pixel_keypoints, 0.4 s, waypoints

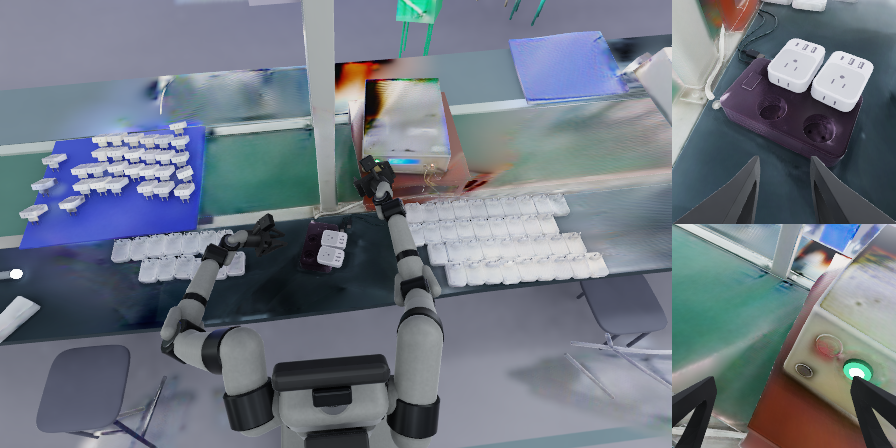R 108 -179 1377, -33 -51 79, 84 -55 0, 89. L -176 52 1322, 83 5 55, 30 80 -52, 34. Camera 1255, -2 -54 -84

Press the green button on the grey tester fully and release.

R546447501517438501546410502 L413522500449535498445511502
